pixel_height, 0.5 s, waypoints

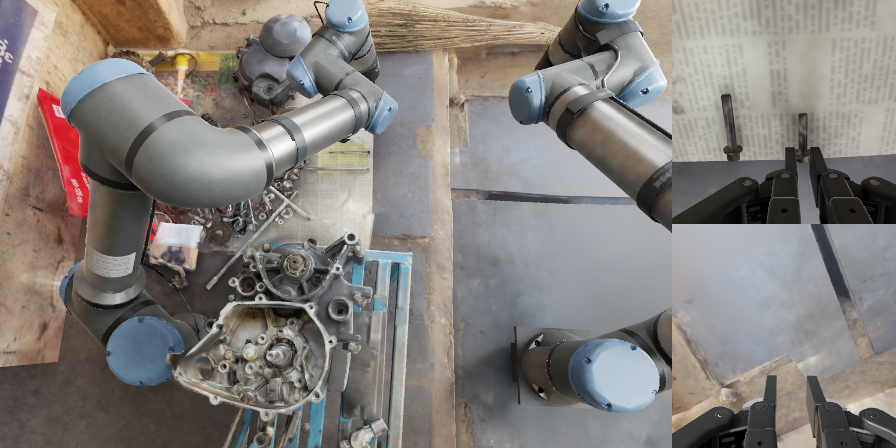R 403 867 496, 0 100 0, -49 0 -87, 22. L 60 970 576, 20 98 -1, 5 0 100, 11. Camera 989, -3 97 25, 100 3 0

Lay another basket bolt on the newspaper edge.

R530104122500500500499 L372095037500500500515
